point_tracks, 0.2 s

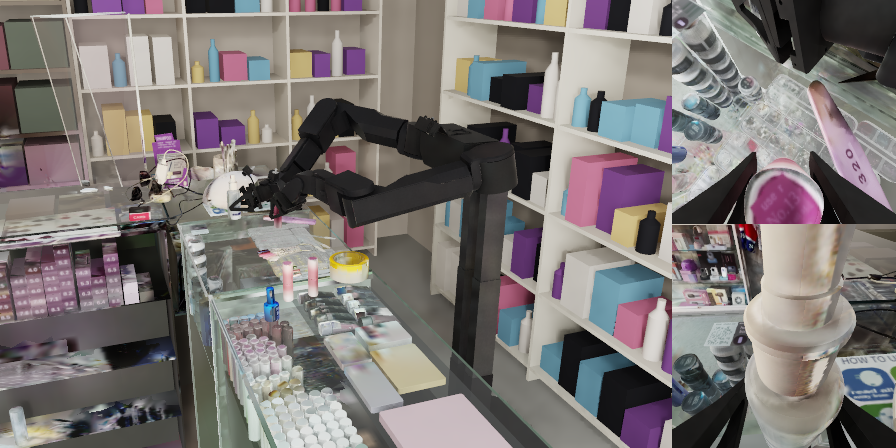R -342 -63 2194, -92 37 -13, -27 -33 91, 54. L -188 -32 2118, -55 57 61, 57 -28 77, 40. Camera 742, 0 -94 -34
0: (265.9, 191.6, 2.210)
1: (233.3, 208.5, 2.161)
2: (230.4, 201.5, 2.228)
10: (296.1, 191.3, 2.044)
11: (282.8, 211.5, 2.141)
12: (270.5, 216.5, 2.094)

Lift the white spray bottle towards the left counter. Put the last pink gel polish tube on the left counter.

0: (266.1, 192.8, 2.212)
1: (233.4, 209.7, 2.165)
2: (230.8, 202.9, 2.230)
10: (296.1, 191.4, 2.044)
11: (282.3, 211.7, 2.139)
12: (270.9, 216.4, 2.096)
